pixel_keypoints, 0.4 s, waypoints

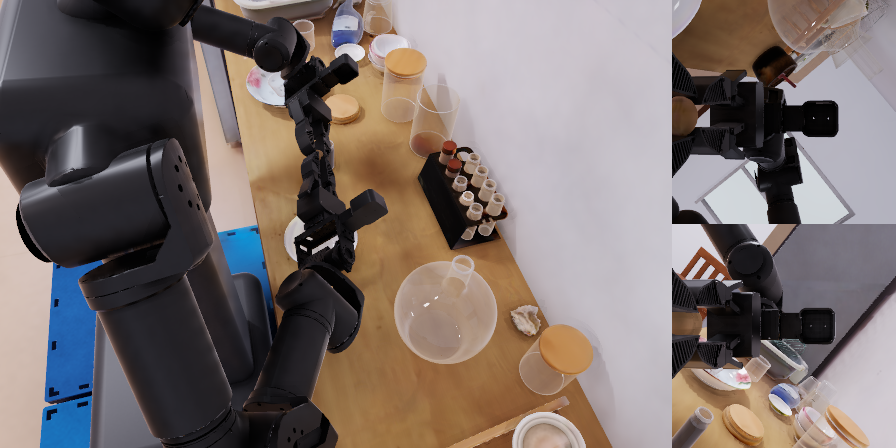R -37 -120 979, -10 -82 57, 64 38 66, 15. L -41 -138 994, 11 81 -57, -64 -38 -67, 25. Camera 935, 0 -58 -82

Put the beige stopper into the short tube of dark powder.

R486481500472399495490416505 L474332499472389501485402496
